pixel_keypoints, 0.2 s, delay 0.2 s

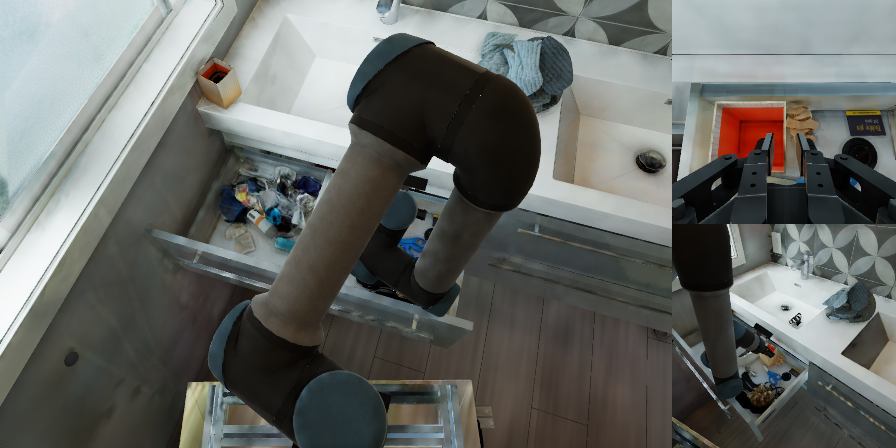R 162 -40 1095, 17 -4 99, 95 27 -15, 21. Camera 814, -2 -44 -90

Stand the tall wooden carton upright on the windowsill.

R562477523559474519568478521
